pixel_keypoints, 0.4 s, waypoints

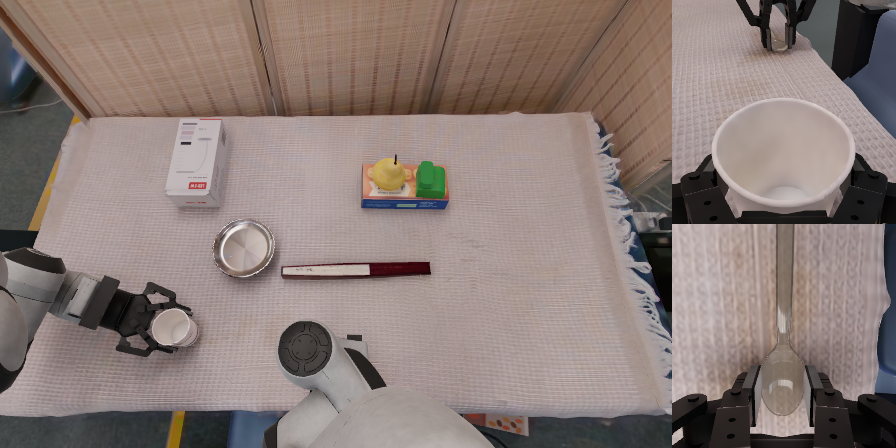R -33 289 803, 2 41 91, -4 91 -41, 26. L -313 211 805, 88 39 27, -28 88 -38, 63. Camera 873, -2 -41 -91

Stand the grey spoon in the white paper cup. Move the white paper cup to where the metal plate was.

R477703416481704422481721435 L268619439324684440343620442
